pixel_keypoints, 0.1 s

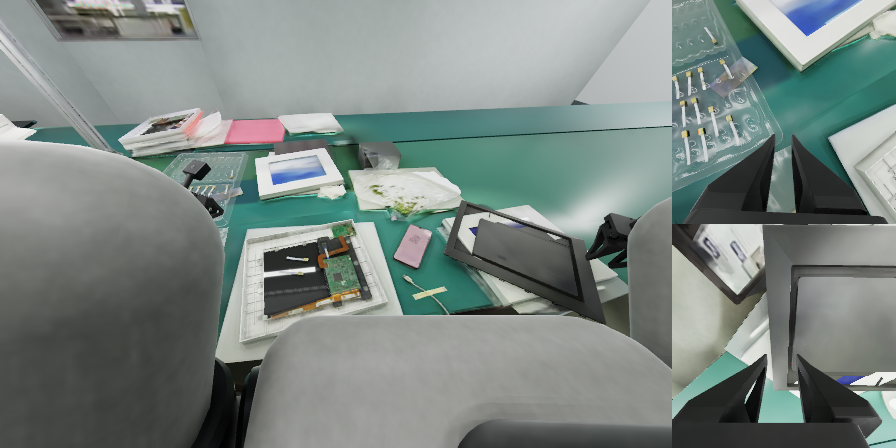R 578 77 428, 1 68 74, -84 -39 37, 35. L -336 -37 555, 22 9 97, 93 27 -23, 19. Base. Camera 447, 0 -69 -72

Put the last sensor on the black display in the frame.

R833496500782562500748544500 L335460530380474532365471524 B500500500
